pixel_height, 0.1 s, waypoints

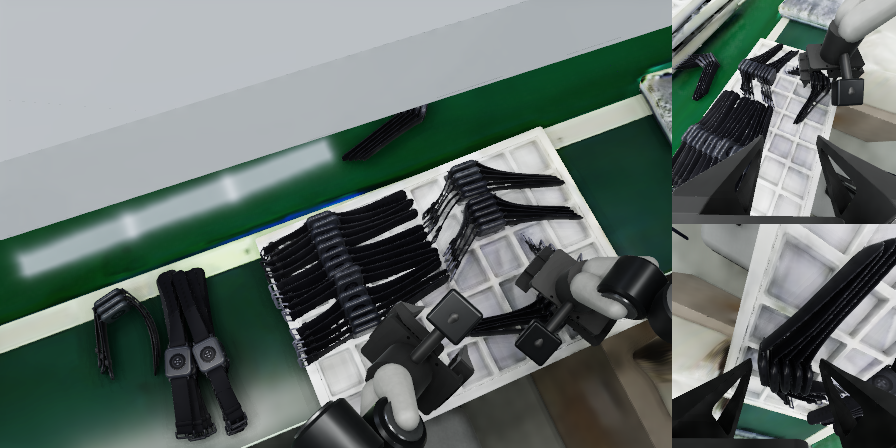R 308 846 173, 0 100 0, -75 1 66, 82. L 124 730 116, 51 69 52, 71 0 -70, 64. Camera 891, 0 94 33, 100 0 0

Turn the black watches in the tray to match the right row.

R554305042500500500485 L439334159501500500500
